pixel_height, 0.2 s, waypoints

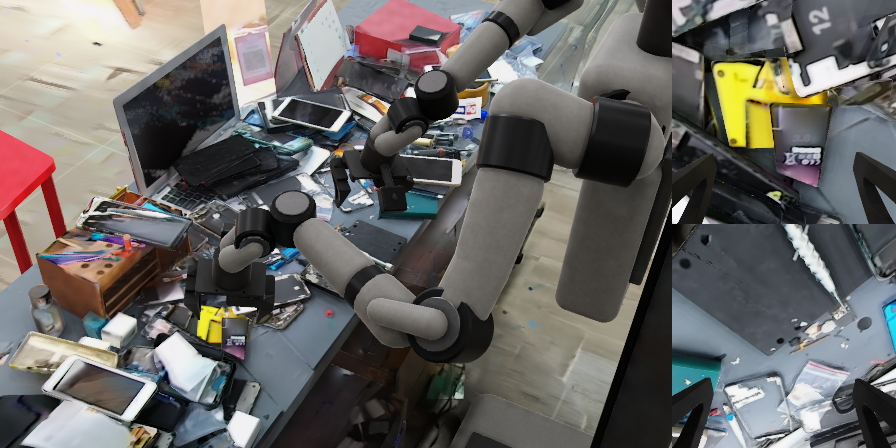R 47 920 1150, -23 97 10, -93 -19 -30, 89. L -167 946 897, -14 99 9, 99 13 4, 86. Camera 1002, 0 65 76, 100 0 0

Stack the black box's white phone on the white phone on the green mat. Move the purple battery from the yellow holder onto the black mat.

R362190084497520504501 L228314056500500500501
